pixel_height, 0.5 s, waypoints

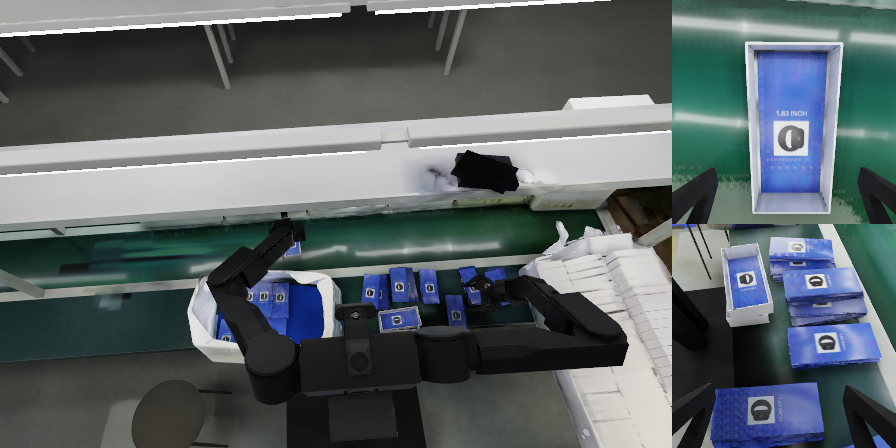R 424 1217 394, -77 63 9, 11 0 99, 85. L -217 1307 675, -3 98 21, 99 0 15, 92. Camera 1374, -2 87 49, 100 2 0

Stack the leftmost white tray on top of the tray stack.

R466298157500500500501 L292240028499501500507
